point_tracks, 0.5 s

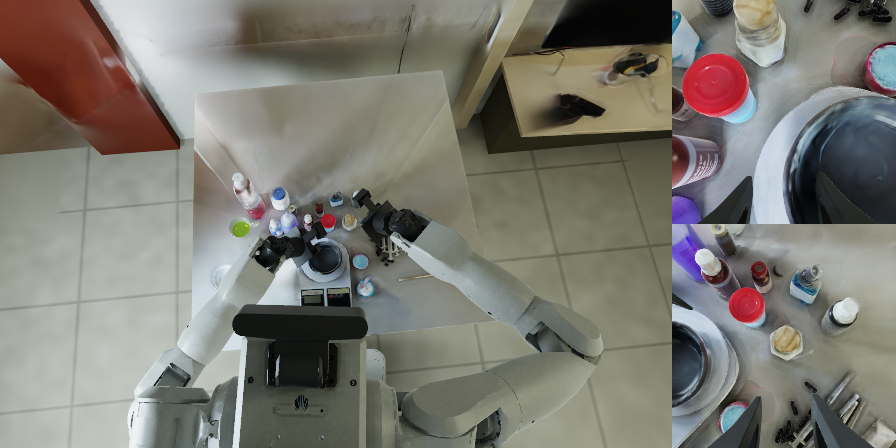R 85 -12 1326, -41 -9 91, 68 -69 23, 31. L -64 61 1410, 53 -5 85, 47 85 -25, 39. Camera 1426, 0 -31 -95
0: (388.1, 223.6, 1.216)
1: (360.3, 226.0, 1.320)
2: (372.5, 213.4, 1.332)
10: (290.1, 247.8, 1.308)
11: (319.3, 252.8, 1.403)
12: (310.2, 235.9, 1.418)

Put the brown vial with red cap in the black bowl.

0: (389.1, 221.9, 1.213)
1: (361.1, 223.3, 1.317)
2: (373.5, 210.7, 1.328)
10: (290.1, 247.5, 1.307)
11: (320.0, 252.8, 1.400)
12: (310.8, 235.6, 1.415)
